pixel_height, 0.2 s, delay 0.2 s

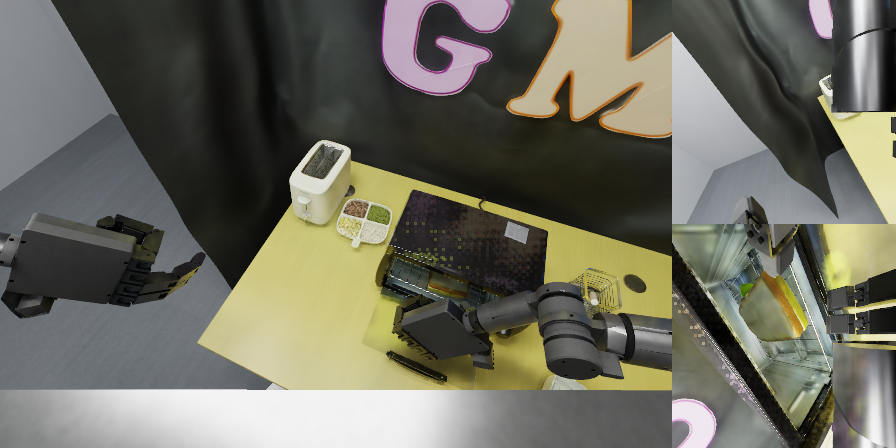R 264 734 291, 38 37 85, 92 -23 -32, 62, tips -106 -39 151, -134 -102 148, -113 -123 147, -51 -80 41, -34 -101 42. L -401 486 319, -29 33 90, 96 4 29, 163, tips -105 6 160, -199 182 118, -177 207 118, -47 84 40, -29 104 40. Base. Camera 850, 0 81 59, 100 0 0

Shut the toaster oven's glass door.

R450316116496498499498t500501500m500500499r500500500l500500499 L116240364500500500499t500500500l500500499 B500500500
